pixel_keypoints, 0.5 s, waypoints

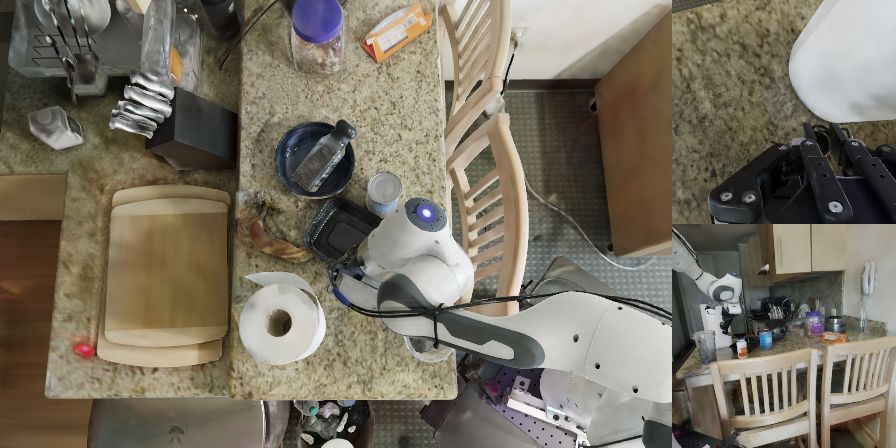R 14 145 1130, -37 47 80, -87 -47 -13, 19. Camera 1253, -1 -22 -98

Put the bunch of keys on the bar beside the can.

R549471465530516473518503475
